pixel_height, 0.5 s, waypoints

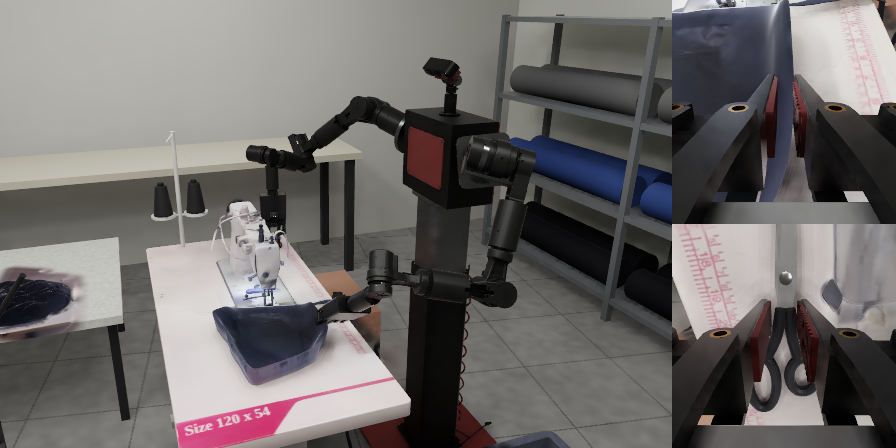R -232 854 2063, 0 100 0, -98 0 -21, 20. L -42 833 1477, -40 61 69, 91 21 35, 9. Camera 870, 0 34 94, 100 0 0

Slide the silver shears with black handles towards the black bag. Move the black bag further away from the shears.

R276243038500500500480 L323322042500501499491
